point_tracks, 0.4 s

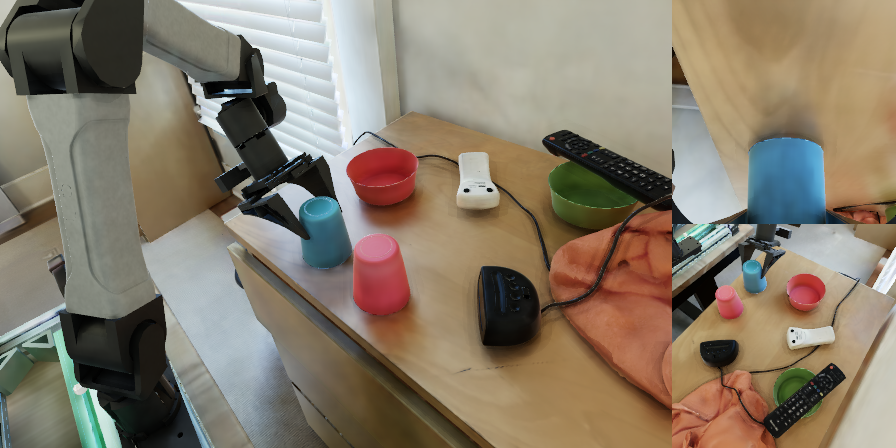R -23 -7 646, 51 83 24, 67 -55 50, 63. Camera 460, -16 -76 -63
0: (274.2, 145.7, 0.617)
1: (299.1, 235.8, 0.625)
2: (339.4, 203.8, 0.666)

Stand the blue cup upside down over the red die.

0: (273.7, 147.5, 0.617)
1: (300.0, 236.8, 0.625)
2: (338.6, 205.8, 0.665)
